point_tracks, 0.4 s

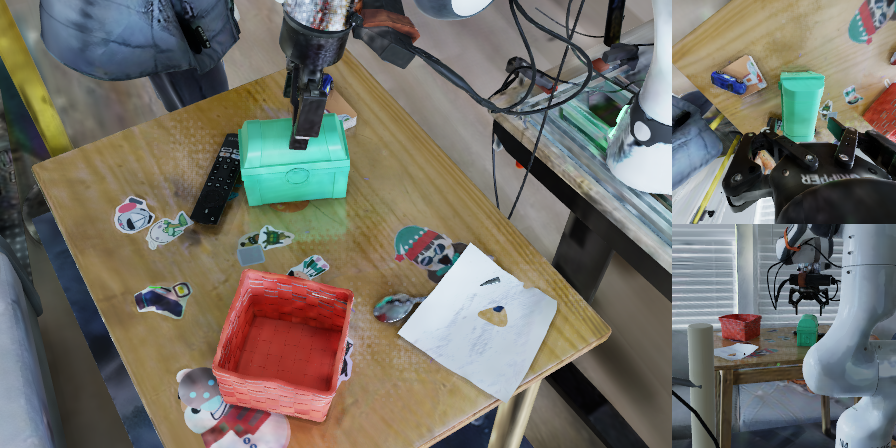R -52 -127 961, -21 63 75, 11 77 -62, 87. Camera 783, 1 -62 -78
0: (311.9, 44.2, 0.871)
1: (290.8, 93.2, 0.994)
2: (297.7, 153.0, 0.927)

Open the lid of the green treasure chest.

0: (311.1, 61.7, 0.889)
1: (290.3, 107.9, 1.011)
2: (297.5, 167.6, 0.944)
